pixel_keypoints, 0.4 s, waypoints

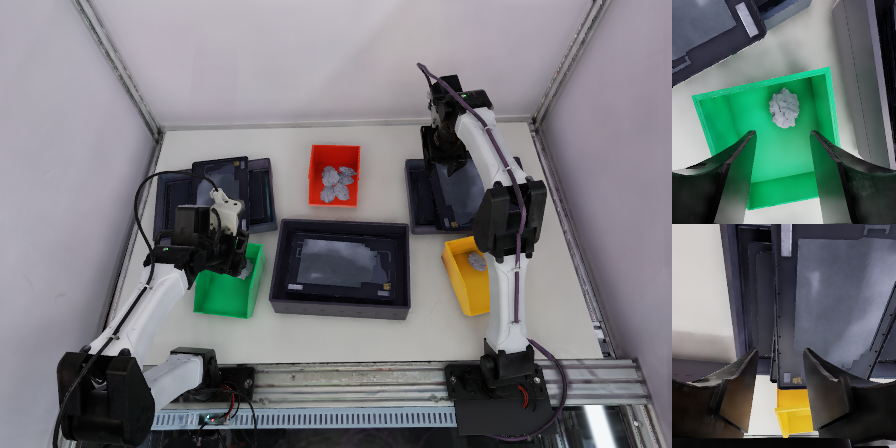R 254 -132 1035, 2 24 97, 100 -9 0, 44. L -238 79 965, 23 -7 97, 94 26 -20, 52. Camera 953, -3 -52 -85

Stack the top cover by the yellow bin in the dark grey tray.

R609410546589448534611446534 L369565500412559499382544501
